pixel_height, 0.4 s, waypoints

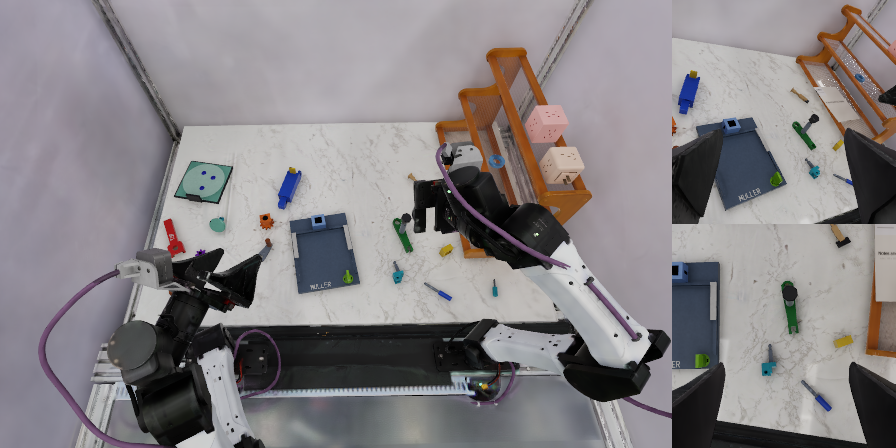R 197 635 400, -15 59 79, 99 2 16, 86. L -179 559 260, 34 -7 94, 85 -41 -34, 86. Camera 953, -1 87 50, 100 1 0

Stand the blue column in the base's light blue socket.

R441205331504501499500 L224243368483506512500
